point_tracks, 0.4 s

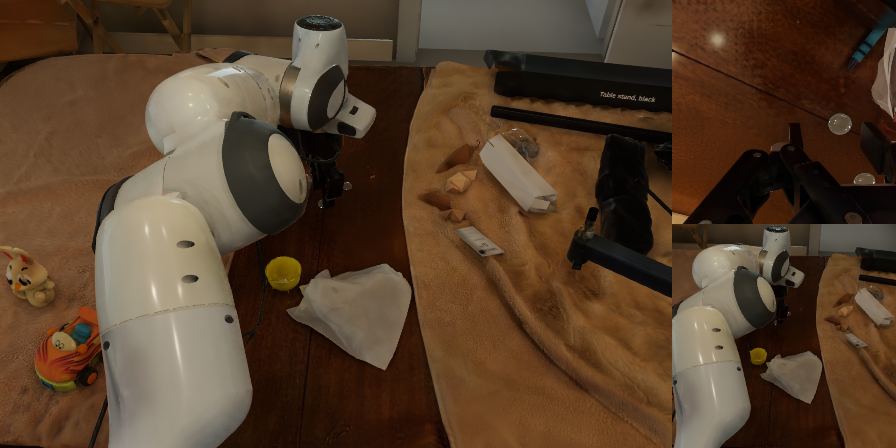R -24 -56 1268, 0 71 70, -38 -65 66, 50. Camera 892, -2 -71 -70
0: (322.0, 141.7, 1.184)
1: (330.3, 205.7, 1.245)
2: (316.3, 182.2, 1.291)

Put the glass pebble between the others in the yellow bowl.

0: (320.7, 140.7, 1.200)
1: (329.2, 203.7, 1.262)
2: (316.5, 180.4, 1.308)
